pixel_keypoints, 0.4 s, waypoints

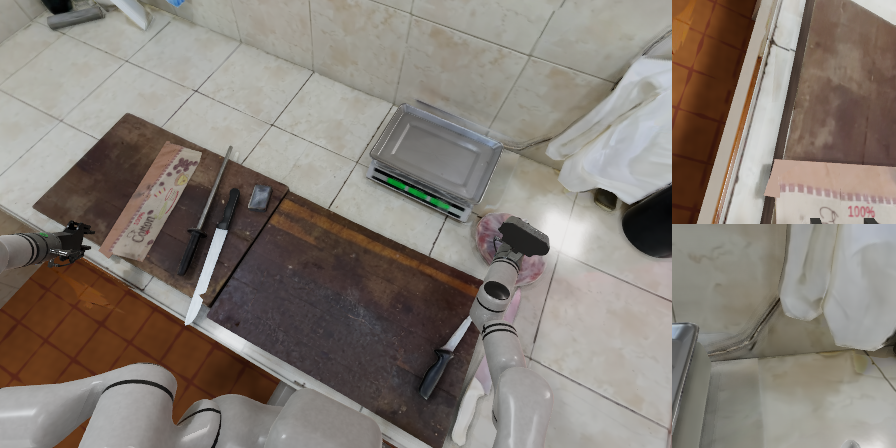R 477 3 912, 54 -46 71, 80 54 -26, 18. L -578 37 823, -15 -3 99, 24 -97 0, 32. Camera 927, 0 -43 -90

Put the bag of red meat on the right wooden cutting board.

R676535489680497489688502495 L220532501255510501251538501
